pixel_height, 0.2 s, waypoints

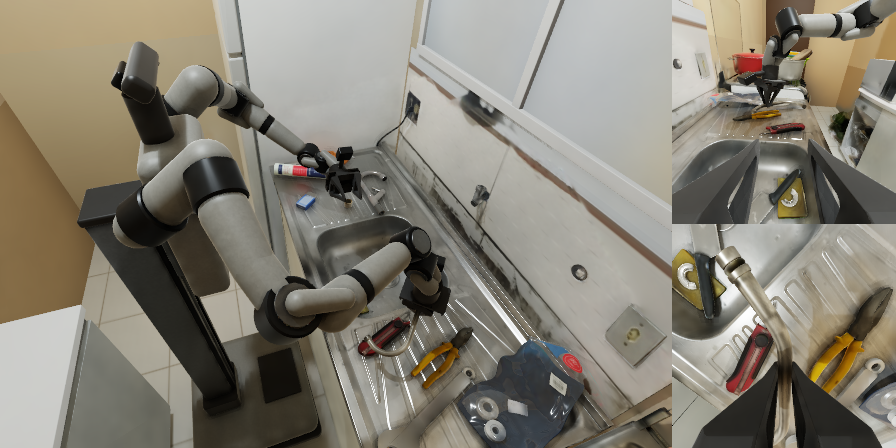R 200 746 469, 1 99 13, 91 4 -41, 12. L 45 642 774, 31 0 -95, -95 -8 -31, 45. Camera 854, 0 70 72, 100 0 0

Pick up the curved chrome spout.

R410293134523492500488 L352197212500500500499
